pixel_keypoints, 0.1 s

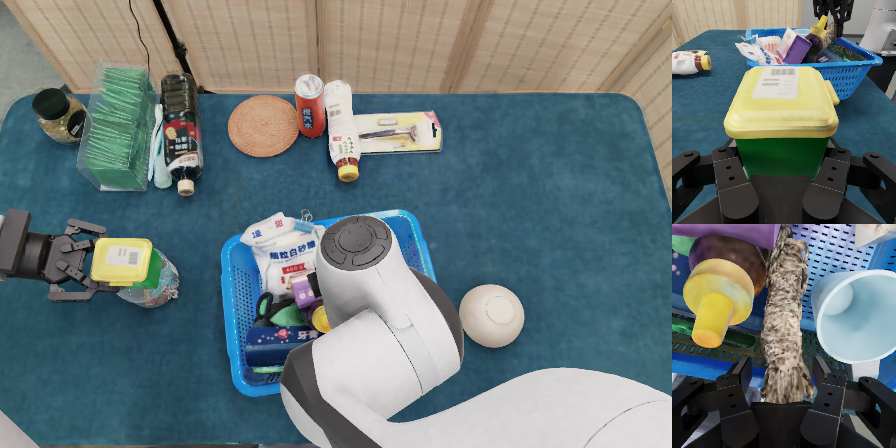R 44 195 713, 8 55 83, 92 -37 15, 55. L -364 72 779, 92 17 35, -2 92 -39, 57. Camera 854, 0 -38 -92

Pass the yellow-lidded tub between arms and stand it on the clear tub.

R525645504519695507538682498 L203548501279604496289523505
